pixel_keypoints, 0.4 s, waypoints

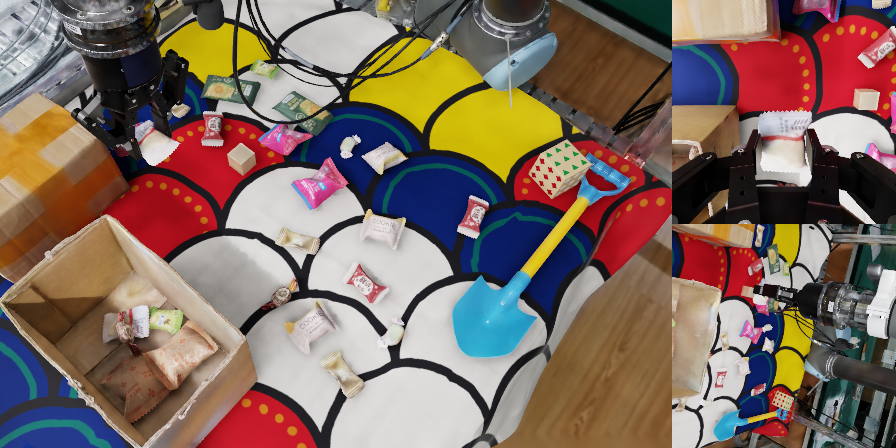R -225 -103 684, -8 52 85, 64 -62 44, 41. Camera 744, 4 -49 -87

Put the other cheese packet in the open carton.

R224396342230538353283483368
